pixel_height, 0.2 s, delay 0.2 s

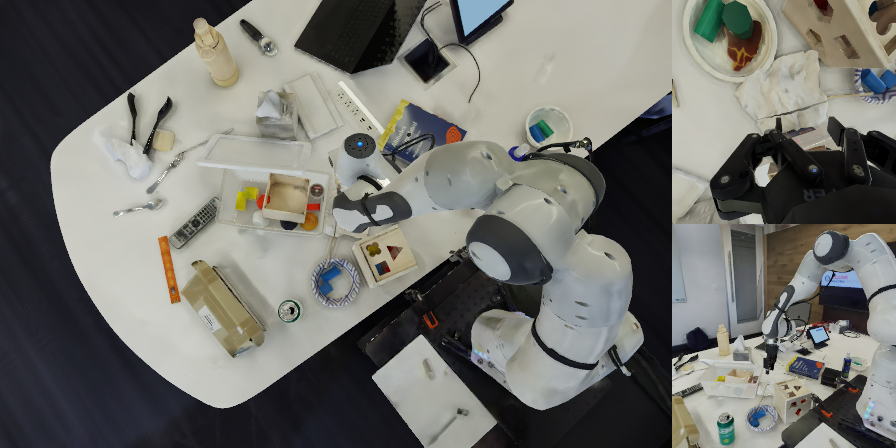R 31 1157 270, -6 99 -15, -37 -16 -91, 60. Camera 1296, 0 98 18, 100 0 0

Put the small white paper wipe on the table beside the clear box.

R348202187501500500501
